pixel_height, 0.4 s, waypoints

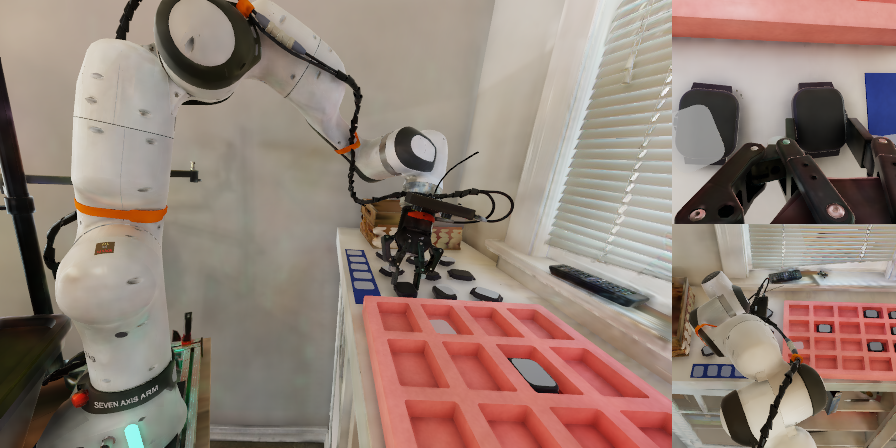R 169 261 526, -17 89 -42, -98 -18 0, 44. Camera 286, 2 26 97, 100 -7 0

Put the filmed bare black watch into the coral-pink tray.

R406285019501500499465
